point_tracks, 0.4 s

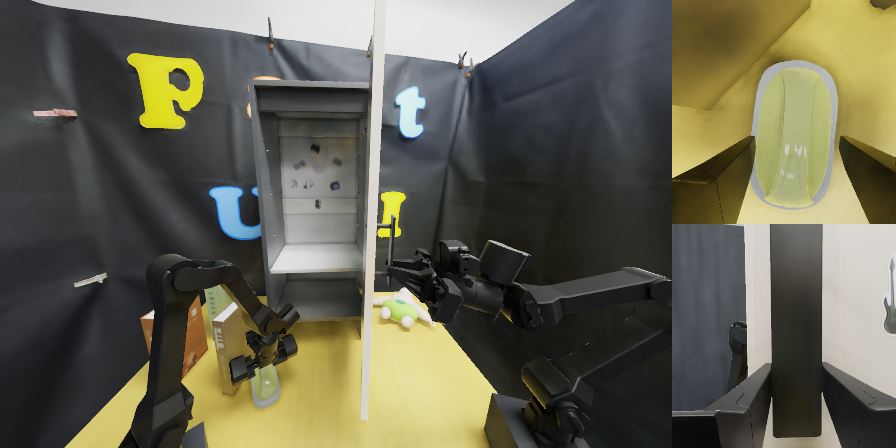R 111 86 384, -95 -29 8, 14 -22 97, 28. L -226 454 617, -24 82 52, 83 -11 55, 54. Camera 656, 0 -98 -22
0: (453.5, 286.8, 0.375)
1: (394.2, 273.1, 0.361)
2: (390.9, 262.5, 0.408)
10: (266.5, 349.3, 0.555)
11: (276.1, 362.1, 0.637)
12: (252.0, 374.2, 0.596)

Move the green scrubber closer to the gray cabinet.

0: (453.4, 287.3, 0.375)
1: (394.0, 273.6, 0.362)
2: (390.8, 263.7, 0.404)
10: (266.3, 352.7, 0.563)
11: (275.8, 364.9, 0.646)
12: (251.9, 377.1, 0.605)
